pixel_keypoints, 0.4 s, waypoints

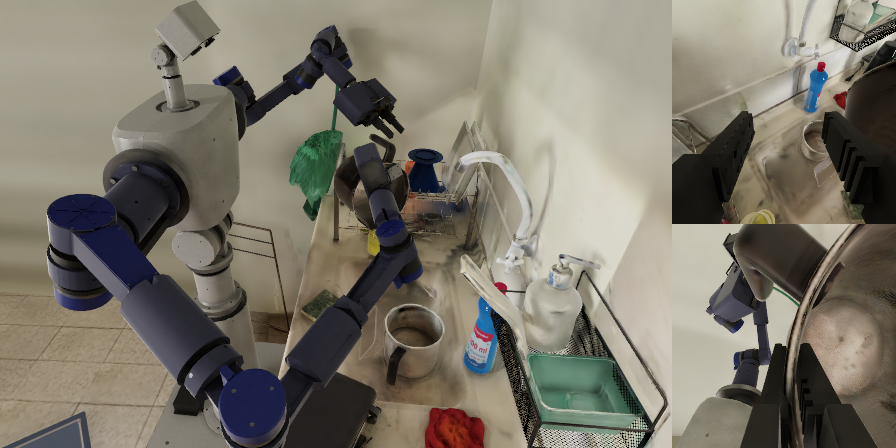R 76 -127 936, -5 -50 87, 34 81 48, 4. L 144 -231 1063, 65 73 -20, -66 42 -63, 38. Camera 857, 0 -83 -56

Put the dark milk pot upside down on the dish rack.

R542453411548393402547405404 L526312500550367498565356502
